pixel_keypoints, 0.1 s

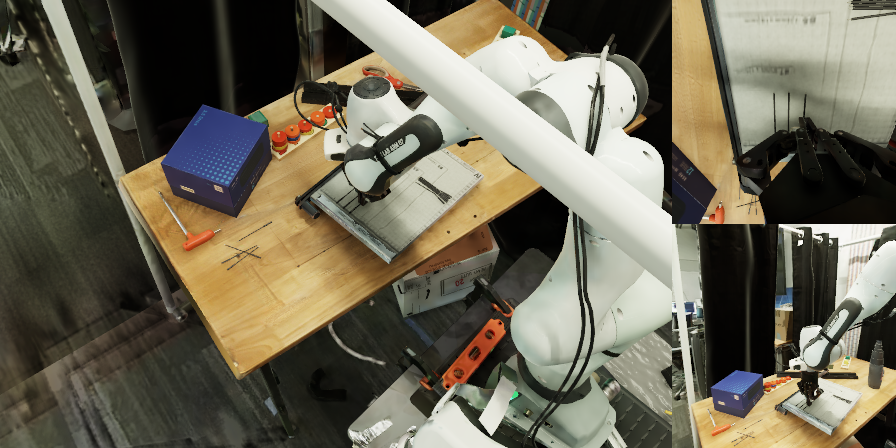R 63 -57 1427, 1 54 84, 70 60 -39, 1. Camera 1234, -1 -54 -84

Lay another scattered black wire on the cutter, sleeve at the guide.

R528411497520454499532468495
